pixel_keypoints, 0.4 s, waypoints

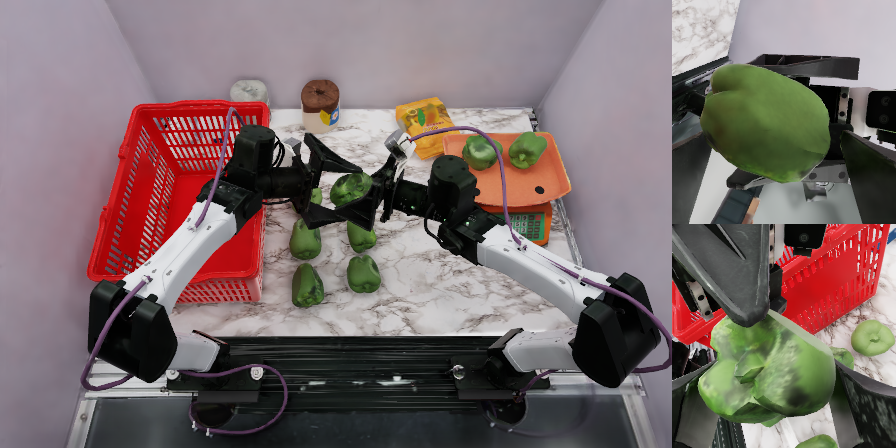R 26 -53 798, -92 -28 26, 38 -56 74, 78. L 19 -62 783, 90 -7 43, 22 -77 -60, 104. Camera 959, 0 -49 -87

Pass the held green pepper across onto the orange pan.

R623487509561464564575444516 L463399421545406386513430448
